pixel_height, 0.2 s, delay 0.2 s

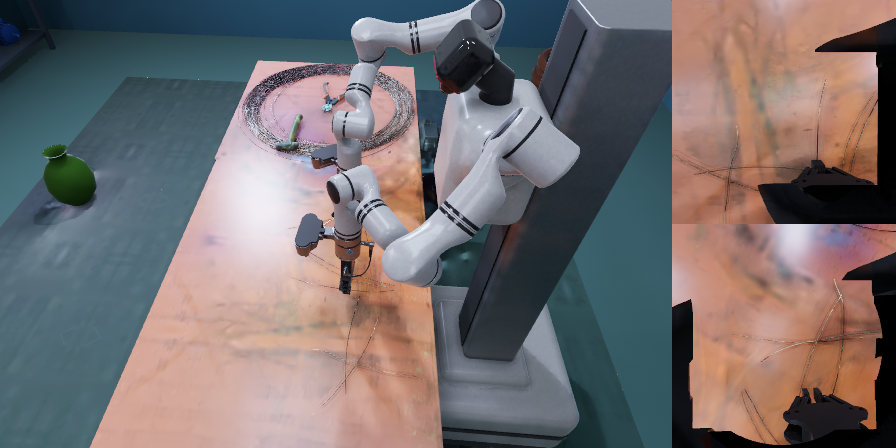R 36 887 857, 1 100 0, 89 0 45, 12. L 29 886 648, 1 100 0, 18 0 98, 1. Camera 930, 0 71 70, 100 0 0

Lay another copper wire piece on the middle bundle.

R344221041500517500501 L350276040501518500499
